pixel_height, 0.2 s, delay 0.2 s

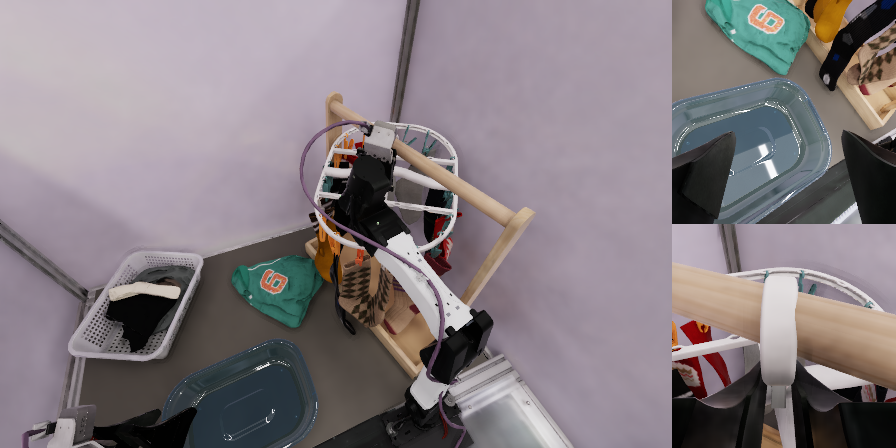R 125 407 581, 49 -12 87, 87 -1 -49, 16. L -293 601 104, 19 25 95, 89 -46 -6, 86. Camera 916, 0 73 68, 100 0 0

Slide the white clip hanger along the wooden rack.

R384152520502500501484 L168415315
